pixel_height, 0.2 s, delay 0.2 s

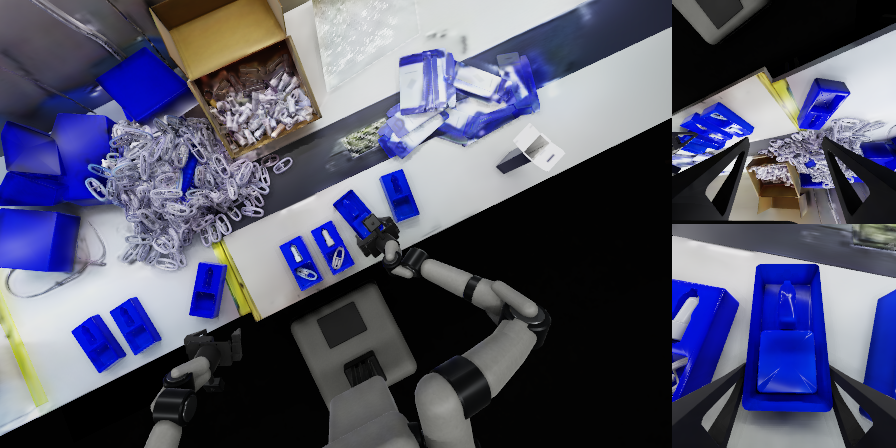R 107 1058 96, -43 76 49, 76 1 65, 88. L -307 904 -199, -1 93 38, -100 0 -2, 89. Camera 1079, 0 99 11, 100 0 0

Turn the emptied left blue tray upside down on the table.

R377224071504507502502 L222333175500500500501
